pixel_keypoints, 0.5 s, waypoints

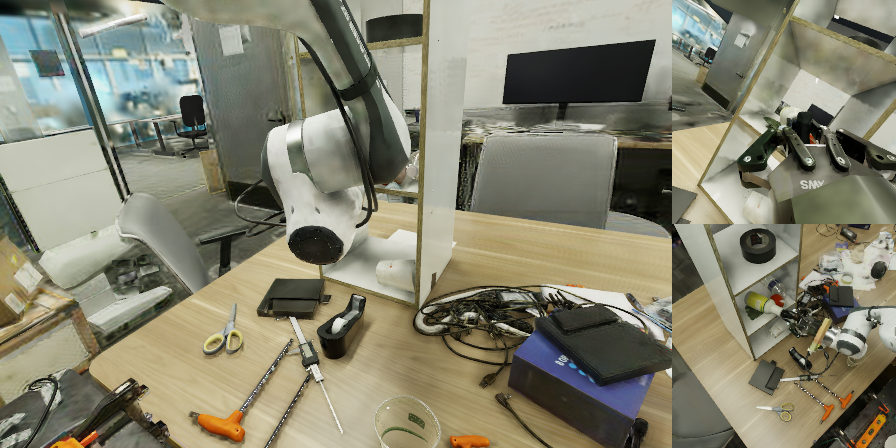R 31 -147 690, 14 -51 85, 79 -45 -41, 31. Camera 563, -7 -91 -41

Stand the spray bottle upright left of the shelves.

R511400425506387438511373457
